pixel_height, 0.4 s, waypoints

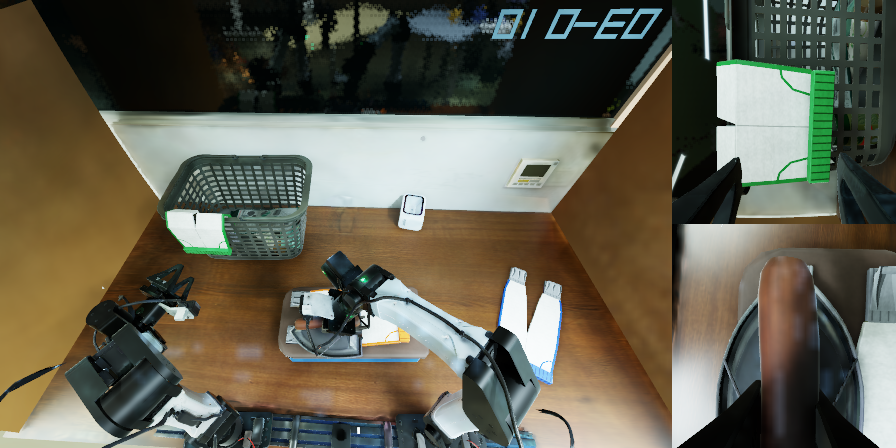R -35 714 274, -44 90 -2, -1 2 100, 29. L -417 662 389, 40 3 91, 1 100 -4, 58. Camera 862, -1 76 65, 100 2 0

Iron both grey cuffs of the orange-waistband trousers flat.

R312325139500501496471 L184275200500500500499
